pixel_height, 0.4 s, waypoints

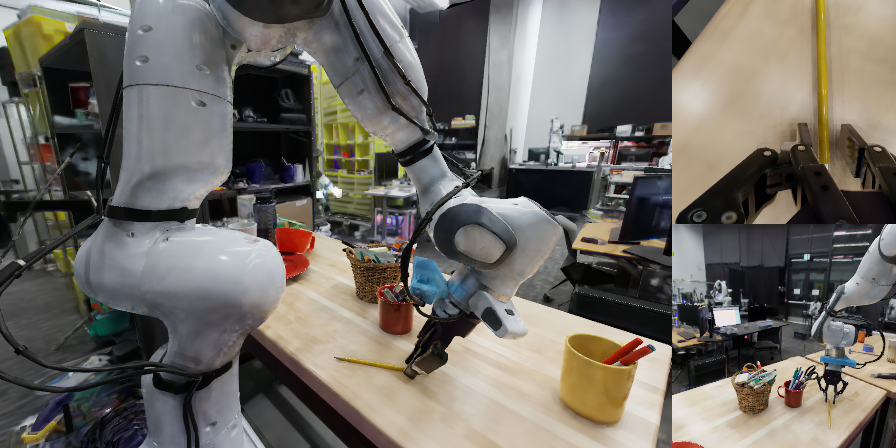R 136 394 510, -48 87 13, 28 1 96, 24. Camera 409, 0 24 97, 100 0 0

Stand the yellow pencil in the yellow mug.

R413364019500500500476
